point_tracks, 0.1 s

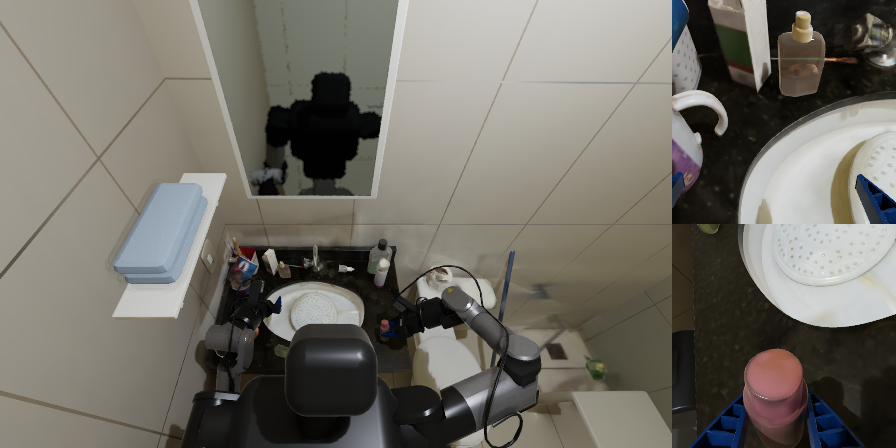R 176 383 1058, -78 45 43, 22 -45 87, 32. L -264 272 1104, 11 -22 97, 99 11 -8, 101. Camera 1114, 1 -65 -76
0: (415.0, 320.2, 1.006)
1: (384.5, 336.3, 1.036)
2: (385.6, 325.3, 1.081)
10: (253.3, 313.4, 0.988)
11: (281.2, 298.9, 1.099)
12: (249.9, 294.6, 1.109)

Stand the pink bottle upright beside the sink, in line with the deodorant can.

0: (417.1, 321.7, 1.007)
1: (386.4, 333.3, 1.051)
2: (386.4, 328.5, 1.067)
